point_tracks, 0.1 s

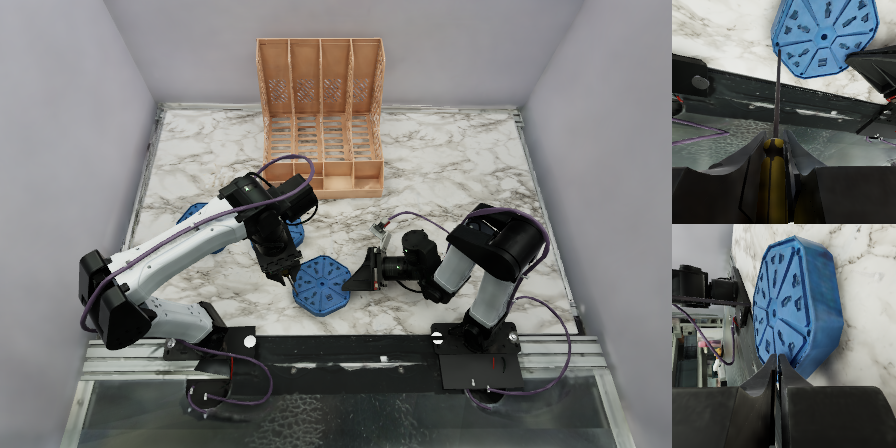R 29 144 978, -96 5 29, 30 16 94, 0. L -101 105 837, 7 45 89, 93 -35 11, 17. Camera 967, 3 -48 -88
0: (398.5, 283.9, 0.942)
1: (347.2, 284.0, 0.968)
2: (349.4, 284.2, 0.987)
10: (275.2, 252.6, 0.730)
11: (295.4, 272.2, 0.839)
12: (278.3, 278.8, 0.835)

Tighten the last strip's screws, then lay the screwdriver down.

0: (398.2, 285.2, 0.945)
1: (347.4, 285.6, 0.974)
2: (349.8, 285.9, 0.993)
10: (275.3, 251.8, 0.728)
11: (291.2, 271.6, 0.837)
12: (283.1, 277.7, 0.833)
